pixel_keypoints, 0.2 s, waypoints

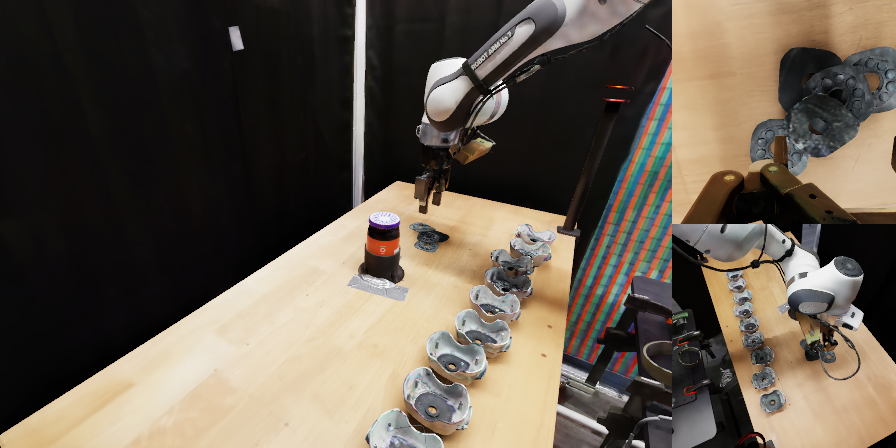R 246 -44 861, 1 90 44, -67 34 -66, 68. Camera 442, 0 -89 -46

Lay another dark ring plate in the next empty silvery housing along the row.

R593416533602479503579487532
